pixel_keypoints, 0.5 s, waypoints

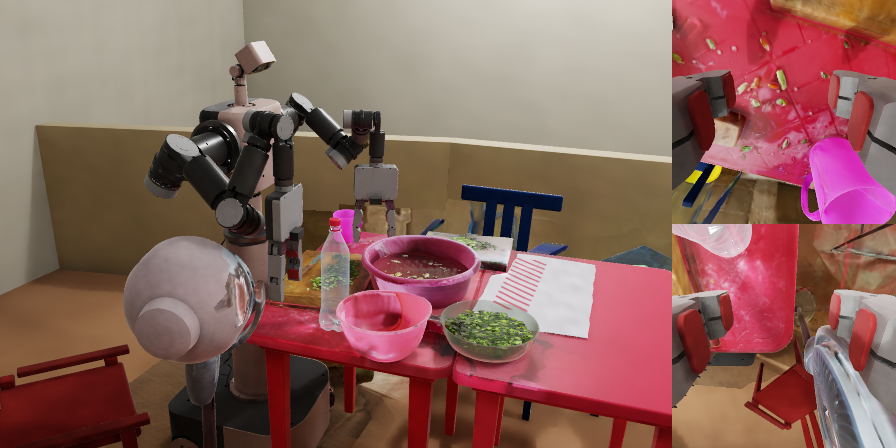R -129 163 1599, -1 94 34, -34 32 -89, 106. L 130 52 2151, -1 94 35, -100 -2 2, 105. Camera 844, 0 -94 -34

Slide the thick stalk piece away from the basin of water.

R450530500461578502439610498 L538476498517524499556526497
